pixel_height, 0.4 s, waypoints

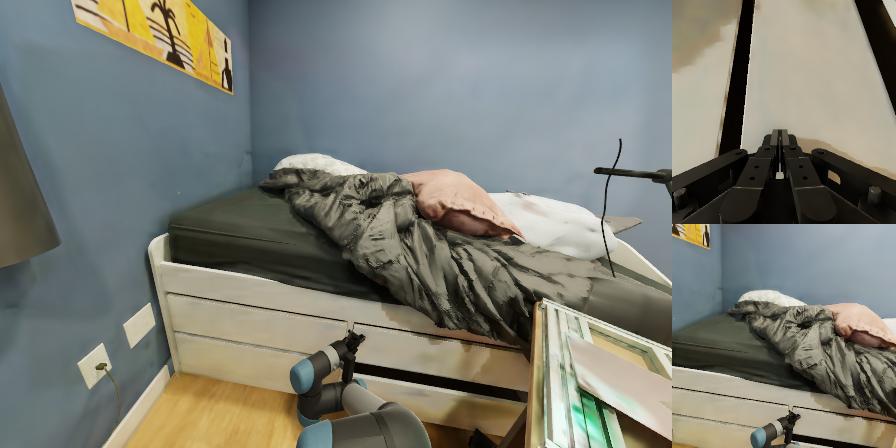R 174 695 618, 73 15 67, -2 98 -20, 1. Camera 1141, 4 35 94, 99 -11 0

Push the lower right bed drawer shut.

R361340443500500500499
